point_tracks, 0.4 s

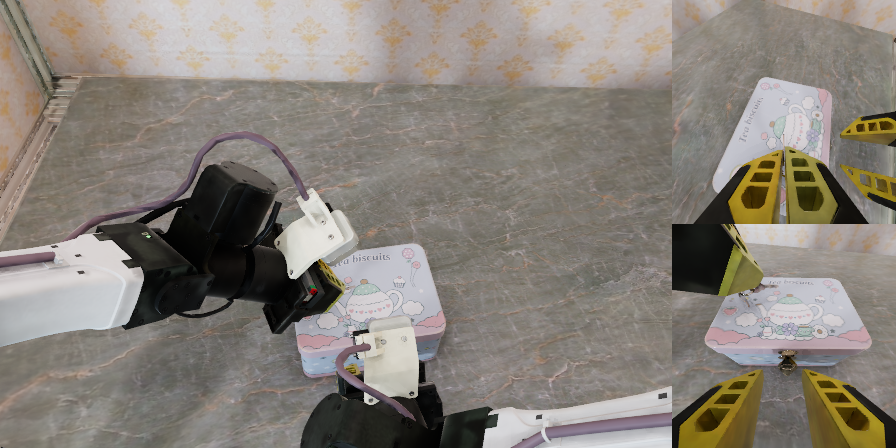R 44 164 672, -13 -31 94, 99 -15 9, 36. L -3 71 685, 72 18 67, 38 70 -60, 0. Camera 697, -2 -62 -78
0: (400.0, 441.2, 0.559)
1: (350.8, 375.4, 0.670)
2: (399.7, 367.1, 0.674)
10: (247.5, 272.6, 0.605)
11: (337.2, 293.2, 0.679)
12: (330.4, 279.4, 0.691)

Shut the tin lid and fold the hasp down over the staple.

0: (401.8, 430.5, 0.551)
1: (353.3, 369.4, 0.664)
2: (403.5, 361.6, 0.668)
10: (264.0, 271.6, 0.620)
11: (350.8, 286.3, 0.695)
12: (343.6, 273.1, 0.707)
